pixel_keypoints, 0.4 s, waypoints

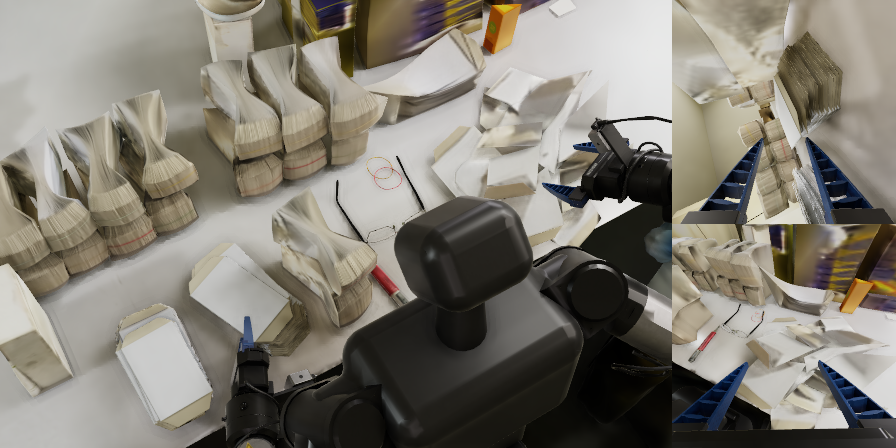R 414 -103 1721, -65 -16 74, 62 -68 39, 101. L -164 196 1704, -9 -73 68, -19 68 71, 58. Camera 1667, 0 -45 -89

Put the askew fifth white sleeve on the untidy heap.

L414737504410662496413644513
